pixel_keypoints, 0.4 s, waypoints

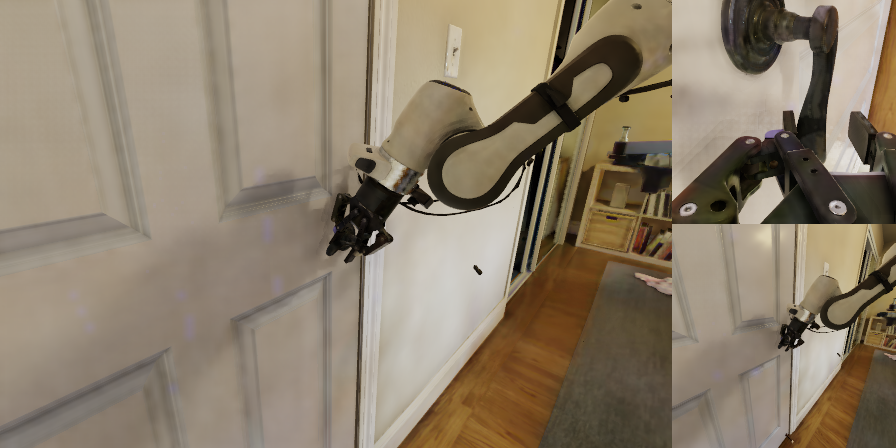R 13 50 664, -48 74 46, 61 66 -43, 43. Camera 382, 0 -95 -32

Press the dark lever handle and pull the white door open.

R533469509499531496504542524
